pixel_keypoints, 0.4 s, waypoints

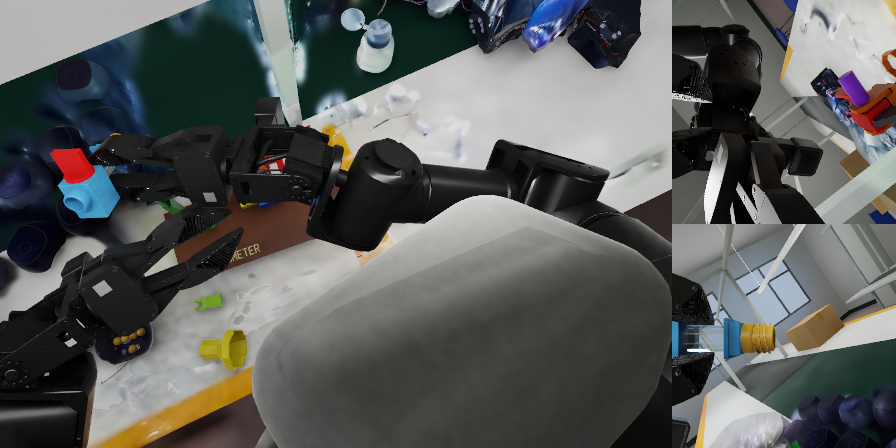R -288 -65 539, -99 2 13, 10 72 68, 24. L -126 2 519, 83 -53 19, -39 -78 -48, 22. Camera 873, 0 -20 -98

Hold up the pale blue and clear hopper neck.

R358416501262410517270430487 L299590511371471485396514487
